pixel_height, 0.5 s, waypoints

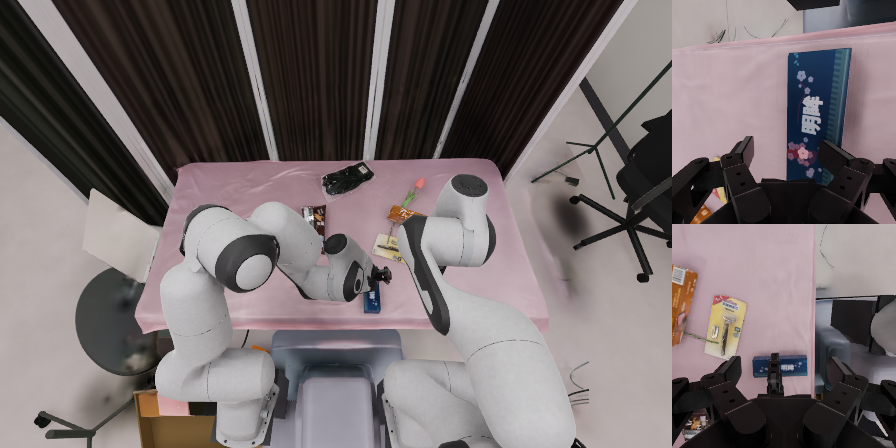R 260 853 404, 0 100 0, -5 0 -100, 85. L 141 1107 430, 43 90 1, -90 43 -1, 66. Camera 1162, 0 86 52, 100 0 0

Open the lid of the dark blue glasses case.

L368283048499500501501
